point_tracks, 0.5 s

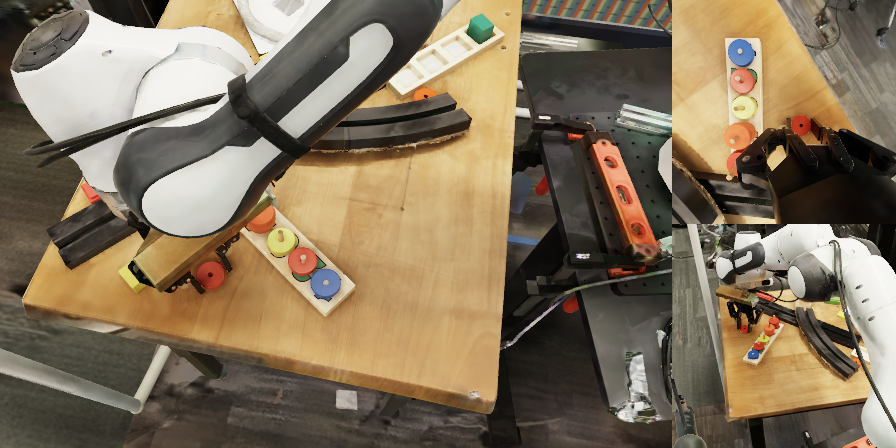R -157 63 660, 17 59 79, -72 62 -31, 36. Camera 634, 0 -45 -89
0: (170.6, 216.6, 0.566)
1: (228.1, 259.9, 0.669)
2: (192.8, 288.6, 0.652)

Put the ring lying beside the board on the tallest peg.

0: (167.9, 182.4, 0.491)
1: (220.3, 215.8, 0.605)
2: (207.2, 228.0, 0.603)
